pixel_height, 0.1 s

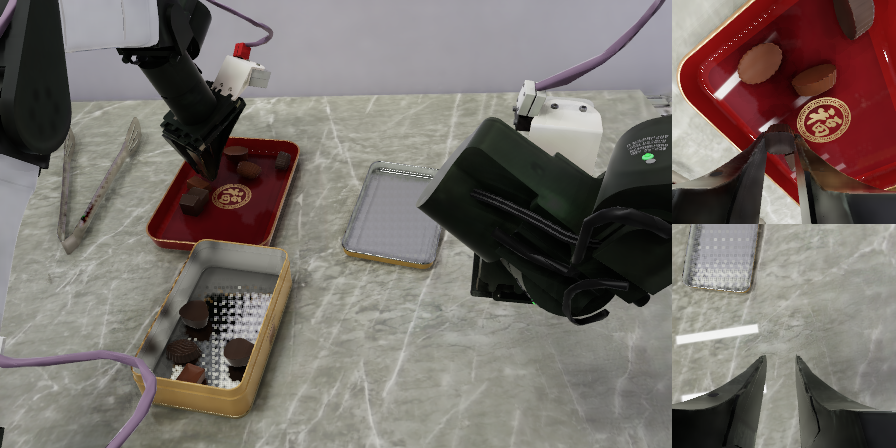R 151 378 352, 13 58 81, 99 -1 -15, 27. L -194 480 648, 23 94 26, 76 -1 -65, 28. Camera 516, -1 68 73, 100 2 0

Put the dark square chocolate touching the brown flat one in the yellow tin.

R509263138500500500499 L200128117503487497493
